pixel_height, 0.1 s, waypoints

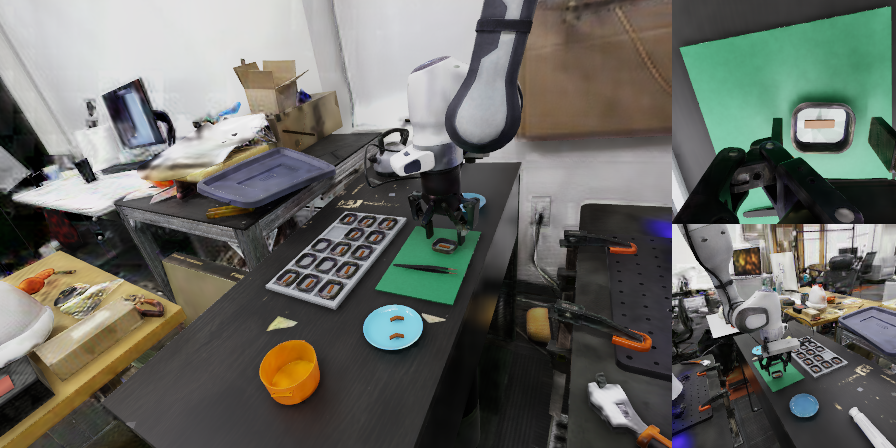R 143 421 635, 0 100 0, 76 0 -65, 66. Camera 450, -10 47 88, 98 22 0

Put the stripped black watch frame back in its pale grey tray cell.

R444241022500504499501
